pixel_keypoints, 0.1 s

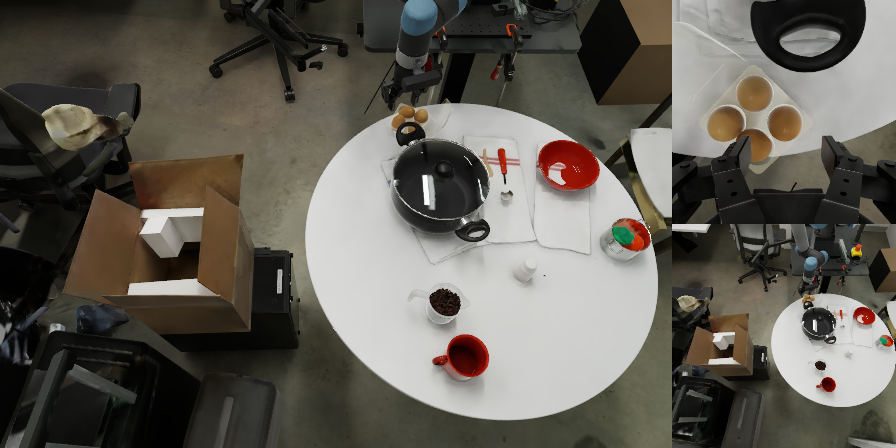R 183 -332 1295, 0 47 88, -95 28 -16, 56. Camera 1106, 0 -47 -88

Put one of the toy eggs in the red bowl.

R570290529576332526554341527
